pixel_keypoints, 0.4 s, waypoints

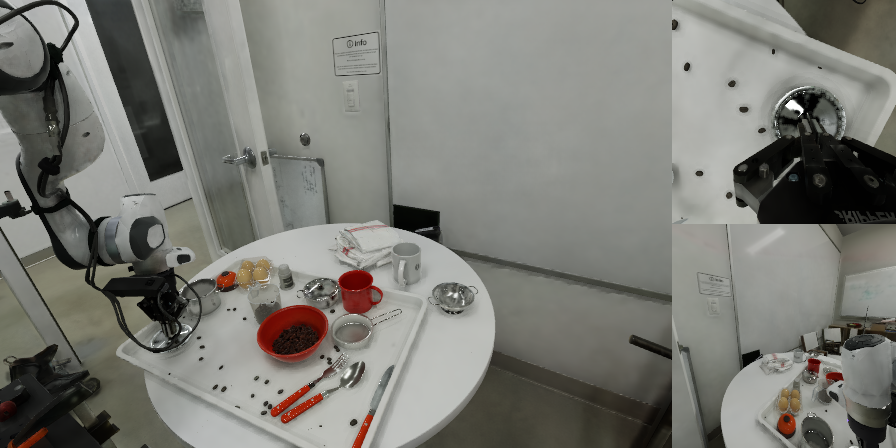R -412 264 859, 8 96 27, -98 3 17, 3. Camera 610, -11 -89 -44

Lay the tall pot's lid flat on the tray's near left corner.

R325591496338658496332658495
